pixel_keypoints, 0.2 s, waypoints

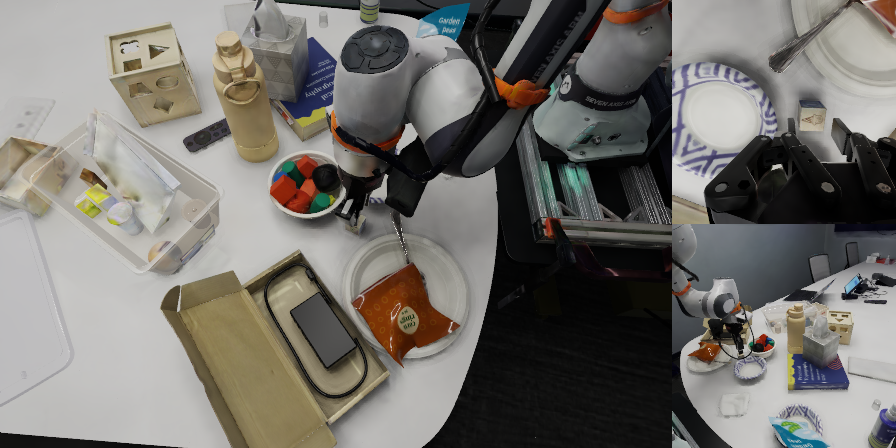R 41 -25 693, 0 46 89, -45 79 -41, 44. Camera 666, 0 -46 -89

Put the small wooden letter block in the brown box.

R523439539528470534513512532
